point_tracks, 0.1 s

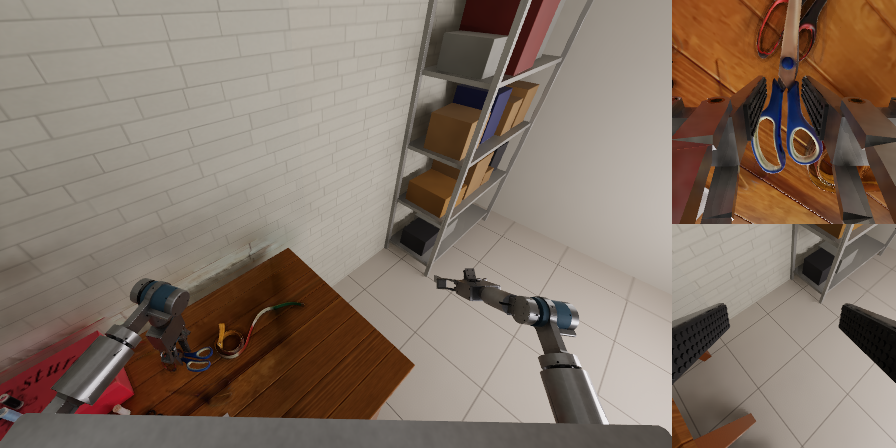R 386 184 925, -2 1 100, 100 0 2, 93. L -482 413 853, -13 73 67, 15 -65 75, 33. Base. Camera 941, 1 -75 -66
0: (467.2, 285.7, 0.805)
1: (432.9, 278.0, 0.924)
2: (465.6, 277.9, 0.926)
10: (172.2, 338.4, 0.773)
11: (187.1, 347.4, 0.872)
12: (177.6, 364.4, 0.833)
base: (0.000, 0.000, 0.000)

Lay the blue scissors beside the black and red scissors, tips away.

0: (467.1, 285.7, 0.805)
1: (432.9, 278.0, 0.924)
2: (465.6, 277.9, 0.926)
10: (170.5, 324.8, 0.805)
11: (184.1, 338.7, 0.895)
12: (178.9, 344.0, 0.882)
